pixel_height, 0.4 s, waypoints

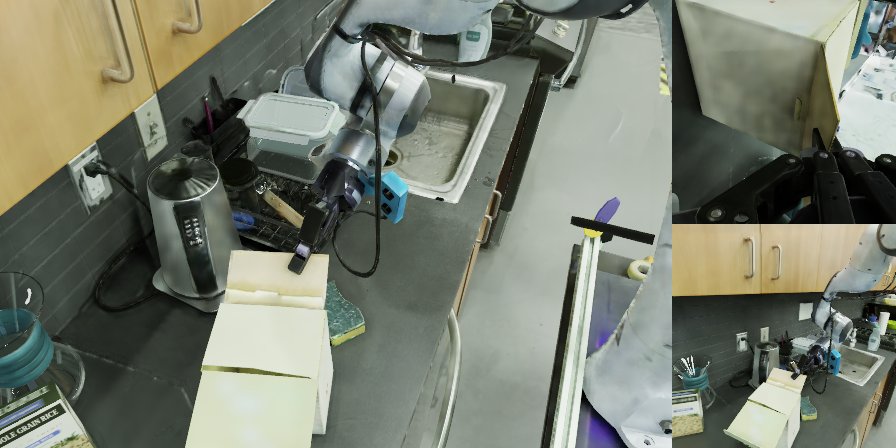R -57 611 550, -45 44 -77, -6 -88 -47, 3. Camera 801, 0 69 72, 100 0 0

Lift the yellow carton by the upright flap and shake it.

R300267182499499499497
